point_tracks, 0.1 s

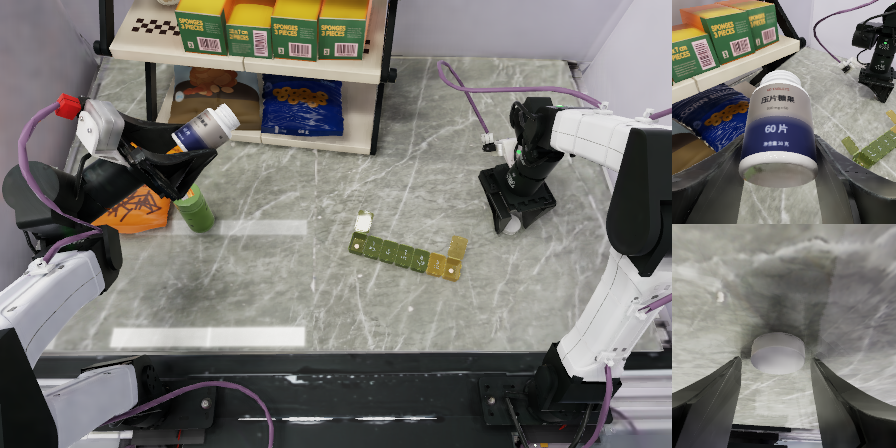R 339 -5 837, -1 45 89, 97 -23 13, 56. L -194 -117 597, 77 -62 14, 63 69 -35, 50. Camera 755, 2 -45 -89
0: (536.9, 189.1, 0.729)
1: (492.7, 225.8, 0.832)
2: (528.4, 216.9, 0.841)
10: (123.7, 192.6, 0.580)
11: (209.5, 155.7, 0.584)
12: (183.7, 124.2, 0.609)

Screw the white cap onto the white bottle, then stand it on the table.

0: (535.9, 188.2, 0.734)
1: (492.0, 225.2, 0.836)
2: (527.6, 216.3, 0.845)
10: (123.7, 192.5, 0.580)
11: (201.6, 145.9, 0.592)
12: (191.2, 133.2, 0.602)
